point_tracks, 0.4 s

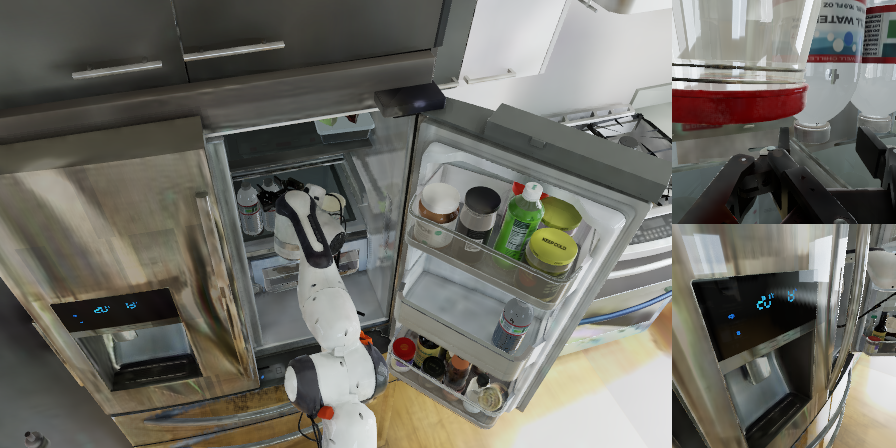R -202 -119 1536, -60 -50 62, -79 46 -40, 56. Camera 1235, 0 -69 -73
0: (290.1, 203.1, 1.462)
1: (278.6, 178.3, 1.551)
2: (256.8, 189.2, 1.521)

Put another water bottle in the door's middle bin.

0: (290.7, 200.8, 1.472)
1: (279.3, 176.2, 1.561)
2: (257.6, 186.6, 1.529)
